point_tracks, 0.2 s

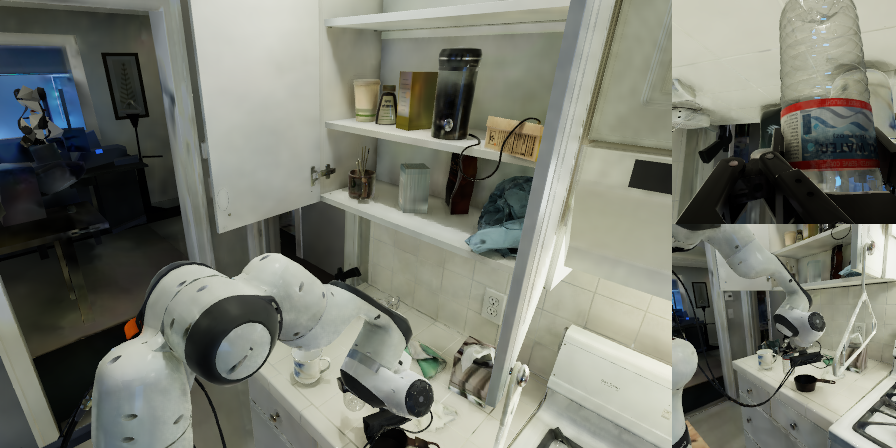R 49 398 1033, -31 22 92, -92 17 -35, 63. Camera 895, 0 -92 -39
0: (372.6, 380.5, 0.922)
1: (368.5, 369.0, 1.048)
2: (340.3, 378.4, 1.019)

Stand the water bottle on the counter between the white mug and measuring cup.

0: (371.7, 384.9, 0.915)
1: (367.9, 373.4, 1.040)
2: (339.4, 382.5, 1.012)
